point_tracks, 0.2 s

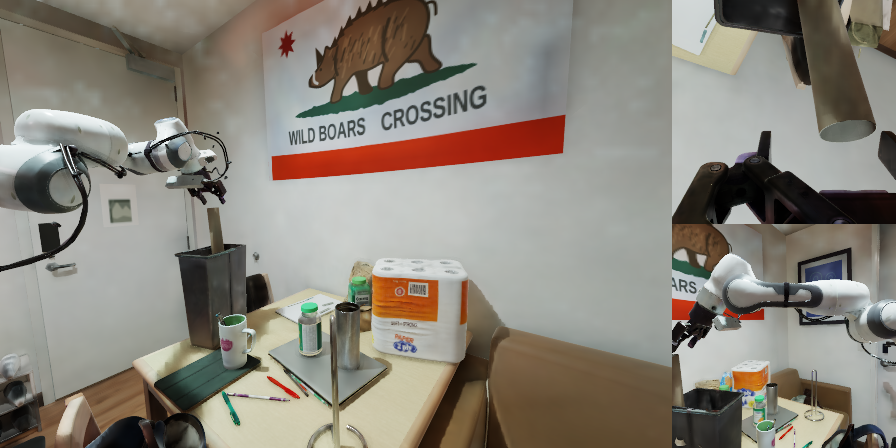R -496 -85 1095, 13 72 69, -98 1 18, 79. Camera 566, -2 -99 -11
0: (200.4, 178.6, 1.012)
1: (225.5, 202.8, 1.086)
2: (203.4, 203.3, 1.104)

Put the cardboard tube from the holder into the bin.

0: (192.0, 170.4, 0.971)
1: (218.9, 195.7, 1.047)
2: (196.2, 195.9, 1.065)
